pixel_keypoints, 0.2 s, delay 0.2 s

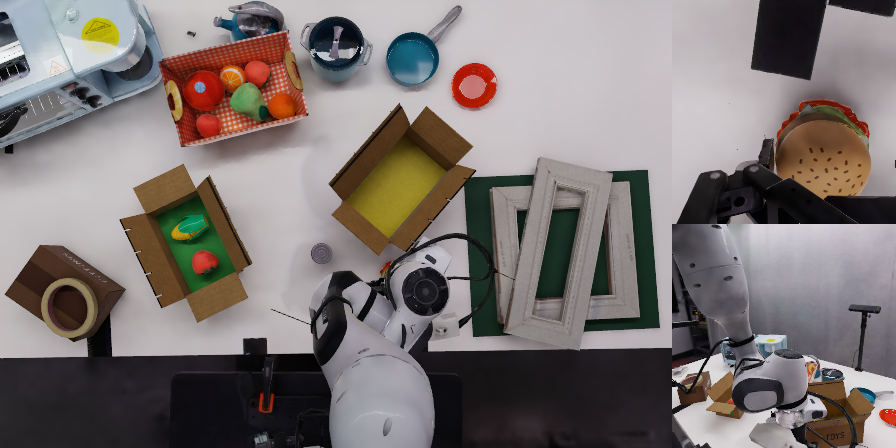R 125 120 1121, -1 7 100, -99 17 -2, 88. Camera 1165, 2 -6 -100

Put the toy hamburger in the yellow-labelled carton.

R570585509574577508549584509
